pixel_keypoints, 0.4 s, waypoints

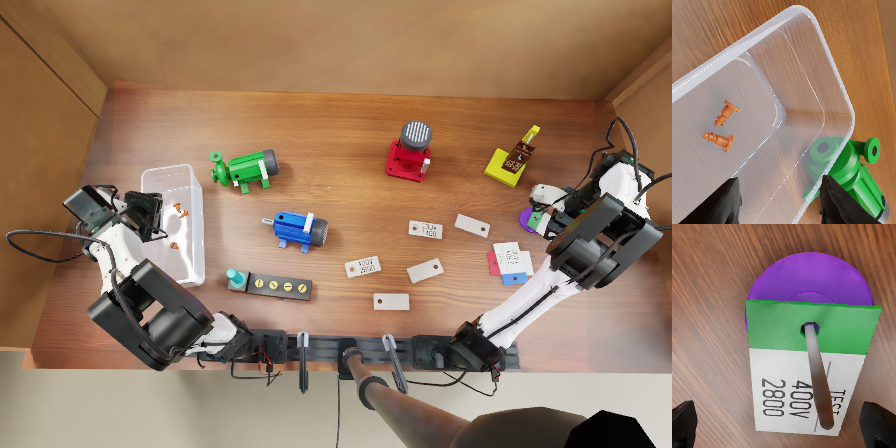R 556 0 935, -3 40 92, 51 -78 35, 79. L -426 -46 866, -4 -38 92, 34 -87 -35, 37. Camera 930, -1 -36 -93

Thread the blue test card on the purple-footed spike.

R750460465707510477732471466 L297499500324453499320489501
